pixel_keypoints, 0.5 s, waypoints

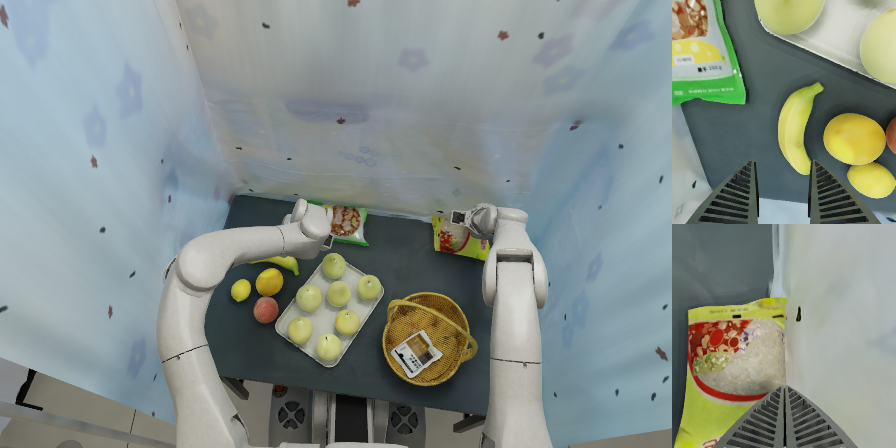R 417 -9 1467, 5 -1 100, 13 -99 -2, 0. L -156 58 1367, -31 21 93, -24 93 -29, 51. Camera 1374, 1 -48 -87

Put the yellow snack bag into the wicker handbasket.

R639497531629501529630492529 L456518500443549499450511501
